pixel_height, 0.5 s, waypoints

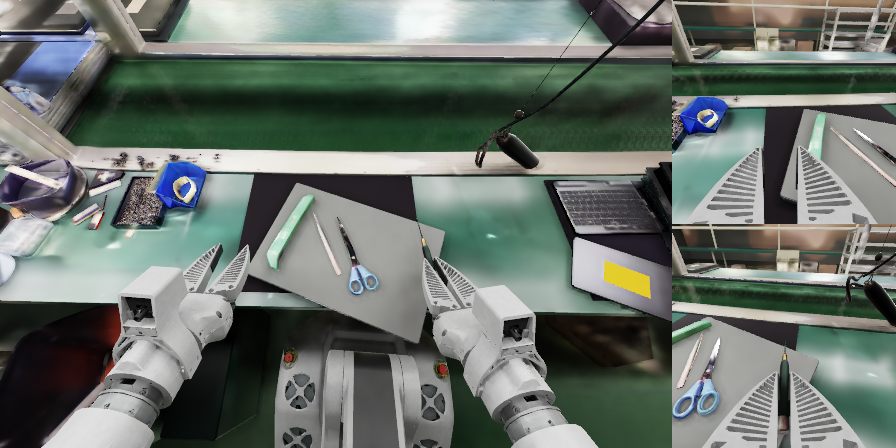R 171 474 158, -11 53 84, 99 -1 14, 12. L -194 446 175, 6 53 85, 100 0 -7, 42. Base. Camera 554, -1 89 46, 100 1 0

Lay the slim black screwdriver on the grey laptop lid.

R406279052501499501488 L231253108500500500499
